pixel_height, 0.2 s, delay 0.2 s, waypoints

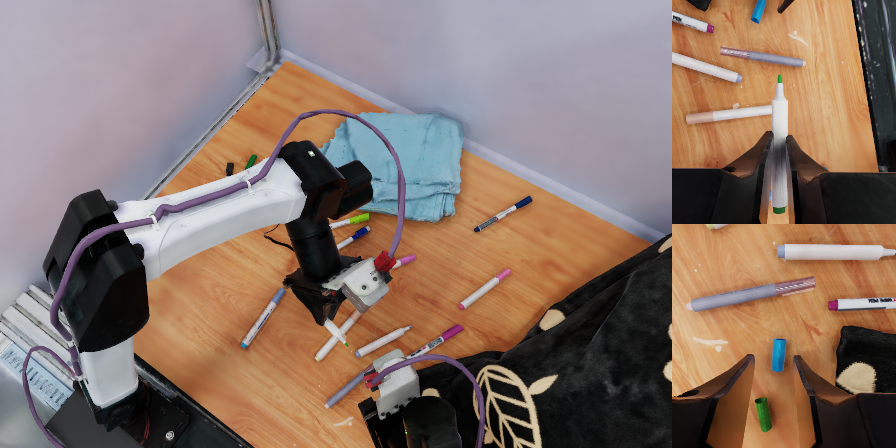R 72 727 29, -32 72 62, 89 1 46, 30. L -19 643 152, 29 67 -69, -70 -34 -63, 12. Camera 772, -1 90 43, 100 1 0

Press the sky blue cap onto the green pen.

R387410033499508500501 L325317129500499501488
